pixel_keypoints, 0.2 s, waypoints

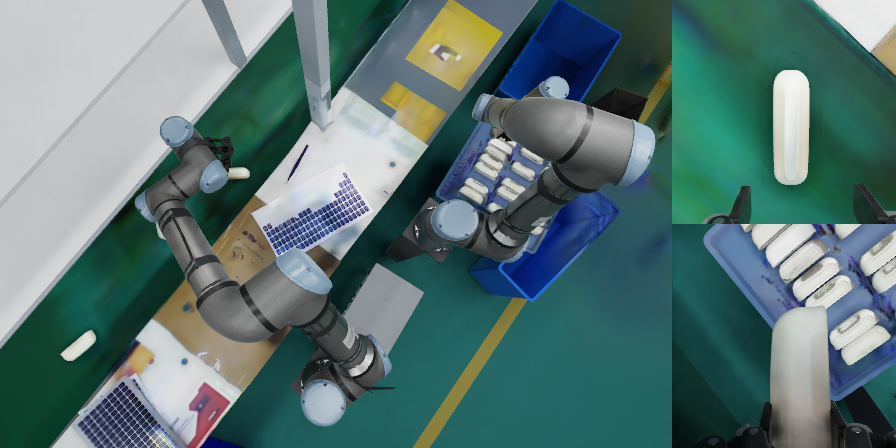R 586 -335 1368, -10 14 98, 33 94 -10, 39. L -386 -176 1216, 0 16 99, 6 99 -16, 72. Camera 1256, 0 -15 -99

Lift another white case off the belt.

R677379572660392565660400567 L369399503381438502381397502
